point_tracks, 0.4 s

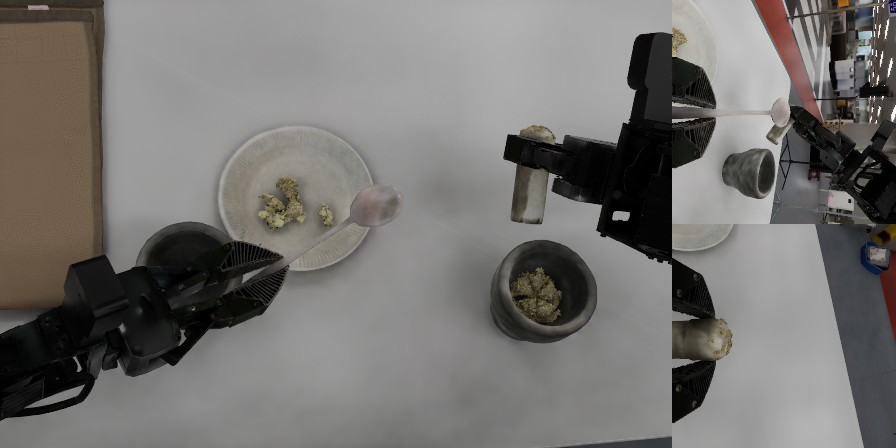R 214 -81 913, -24 -24 94, 96 12 27, 39. L -60 42 813, 82 -31 49, 48 83 -27, 9. Camera 915, 12 -36 -92
0: (592.7, 169.2, 0.800)
1: (510.2, 144.7, 0.905)
2: (558.8, 152.6, 0.921)
10: (158.6, 313.9, 0.754)
11: (280.6, 281.2, 0.809)
12: (266.4, 255.2, 0.817)

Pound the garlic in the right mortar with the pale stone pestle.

0: (550.9, 150.5, 0.870)
1: (501.6, 167.3, 0.986)
2: (518.0, 167.9, 0.989)
10: (123.9, 288.3, 0.749)
11: (246.3, 252.3, 0.806)
12: (236.7, 234.7, 0.811)
